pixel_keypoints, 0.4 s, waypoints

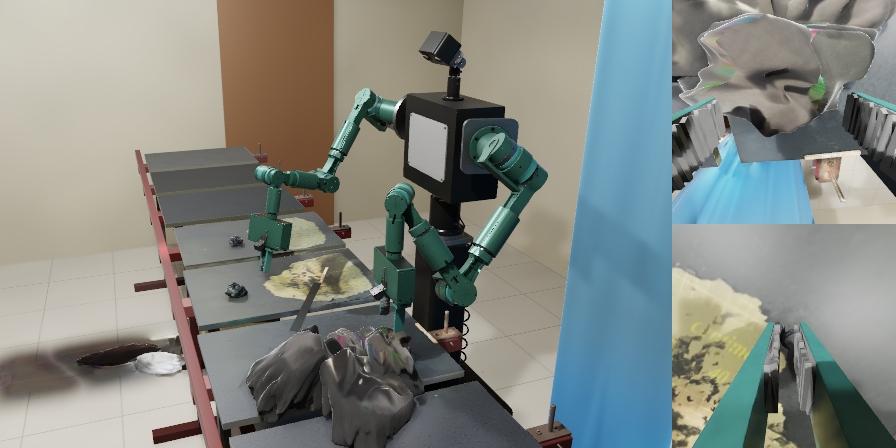R -233 142 2006, -15 98 16, -76 -22 61, 10. L 137 231 1512, 0 94 35, -31 -34 89, 80. Camera 863, 0 -94 -34

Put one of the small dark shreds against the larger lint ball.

R434510499432564500427563497 L557574500548626500563654500
